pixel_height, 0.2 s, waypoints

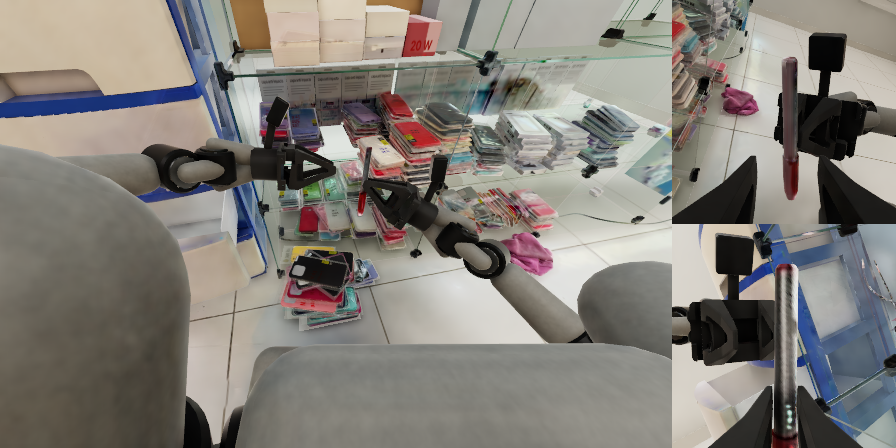R 65 281 375, -87 -33 37, 24 36 90, 13. L -14 247 383, 99 13 10, 14 -32 -94, 33. Base. Camera 727, 0 72 69, 100 0 0

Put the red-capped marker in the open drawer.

R370185445499500499498 L332167480500500498501 B500500500
